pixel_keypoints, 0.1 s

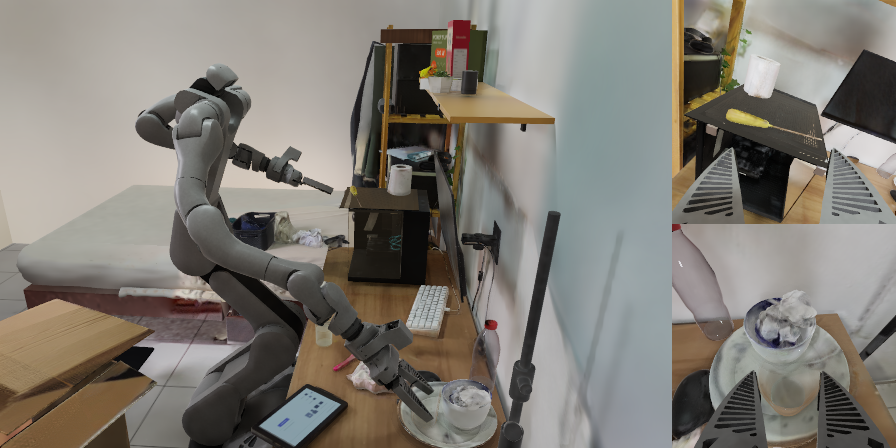R 211 414 1200, 70 71 12, -19 34 -92, 84. L -22 -122 1891, 93 38 4, 4 2 -100, 119. Camera 862, 0 -94 -34

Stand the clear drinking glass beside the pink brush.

R555713500591746497590786503
